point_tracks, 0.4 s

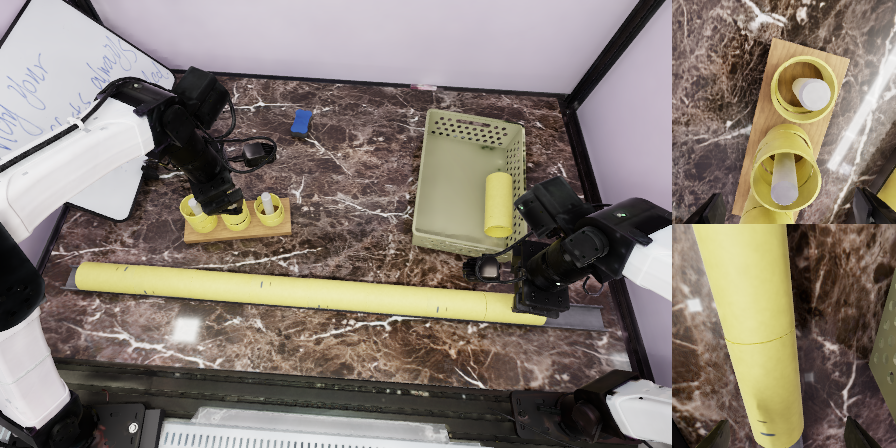R 308 112 658, -3 43 90, 18 -89 42, 64. L -194 -57 708, 18 37 91, 40 82 -41, 73. Camera 724, 2 -46 -89
0: (556.6, 266.9, 0.549)
1: (518.4, 314.7, 0.640)
2: (517.4, 266.7, 0.676)
10: (195.7, 157.9, 0.599)
11: (237.0, 213.1, 0.689)
12: (222.2, 173.3, 0.728)

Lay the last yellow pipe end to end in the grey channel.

0: (556.6, 236.5, 0.543)
1: (513.6, 286.3, 0.637)
2: (532.0, 244.7, 0.666)
10: (178.6, 167.8, 0.547)
11: (247.5, 214.4, 0.627)
12: (232.8, 170.3, 0.667)
